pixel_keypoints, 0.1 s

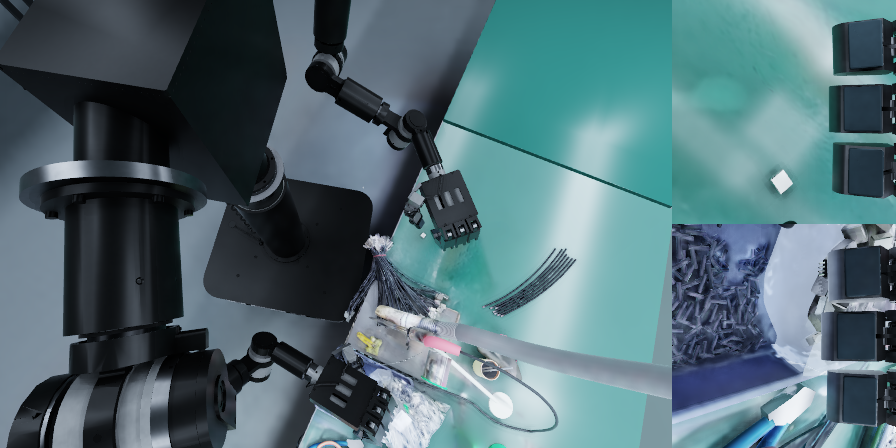R 81 437 798, 9 61 79, -39 -71 59, 27, tips -111 -69 128, -99 -99 124, -75 -117 125, -52 -136 119. L 262 16 890, 2 21 98, 84 53 -13, 29, tips -112 68 129, -100 102 127, -77 121 127, -53 138 119. Base. Camera 920, 0 -32 -95

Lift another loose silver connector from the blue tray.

R530744499538766504529745497t500499499i500500500m500500500r500500500 L605495500598514501585503499t500500500i500500500m500500500r500500500
